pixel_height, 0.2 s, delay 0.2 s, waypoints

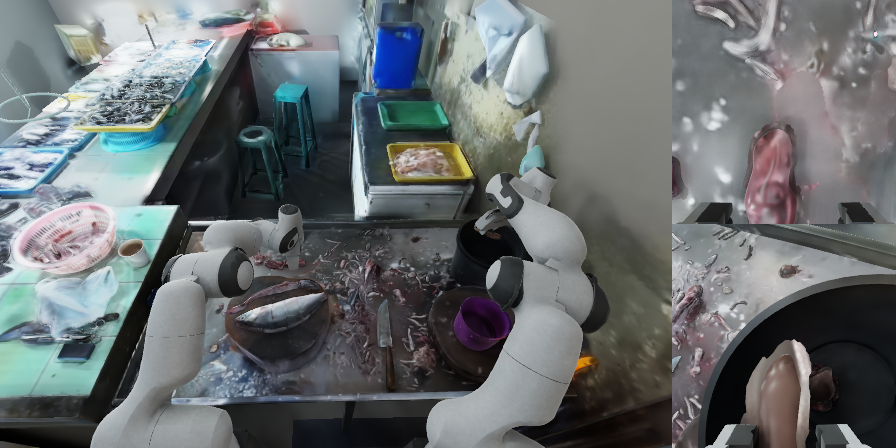R 573 844 754, -30 95 0, 86 27 44, 29. L -165 1061 793, -1 100 0, 6 0 -100, 53. Camera 1129, 1 73 68, 100 -1 0

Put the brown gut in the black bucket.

R489230285500487504502 L295256068500499500502
